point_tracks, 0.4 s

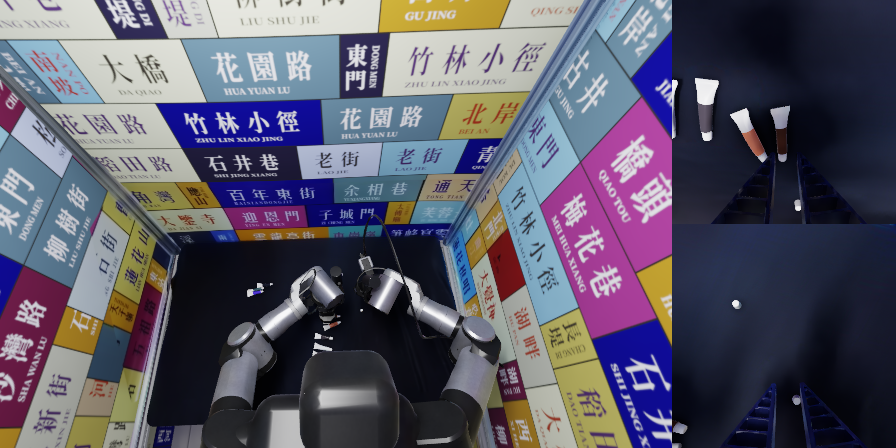R 115 226 1288, -16 5 99, 94 -29 17, 22. L -24 324 1267, 1 50 87, -3 -87 50, 20. Camera 1314, -1 -49 -87
0: (375.5, 288.6, 1.169)
1: (361.6, 286.2, 1.284)
2: (372.0, 282.5, 1.291)
10: (328.7, 302.3, 1.163)
11: (329.5, 306.6, 1.277)
12: (329.7, 317.5, 1.257)

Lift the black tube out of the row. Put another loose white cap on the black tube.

0: (363.3, 283.2, 1.199)
1: (350.8, 281.3, 1.314)
2: (361.1, 277.7, 1.321)
10: (298.0, 286.2, 1.152)
11: (301.3, 289.6, 1.269)
12: (301.6, 300.4, 1.252)
